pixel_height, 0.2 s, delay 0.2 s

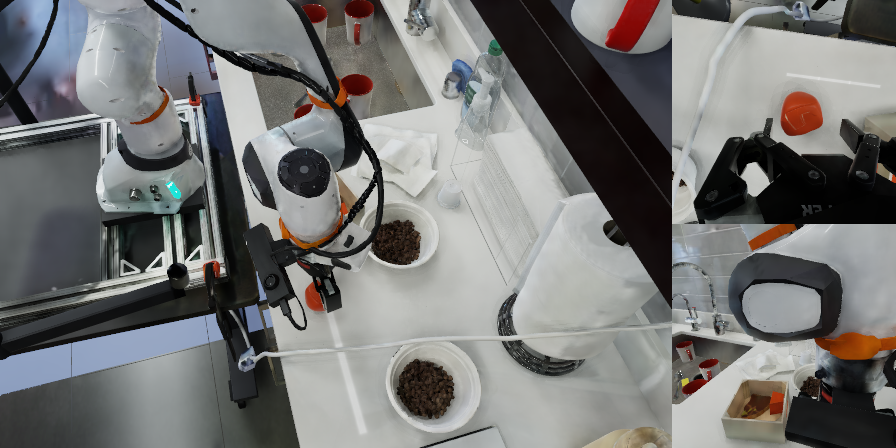R -27 889 448, 3 100 1, -36 0 93, 82. Camera 942, 0 84 55, 100 0 0

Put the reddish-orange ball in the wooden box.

R320295027498497503499
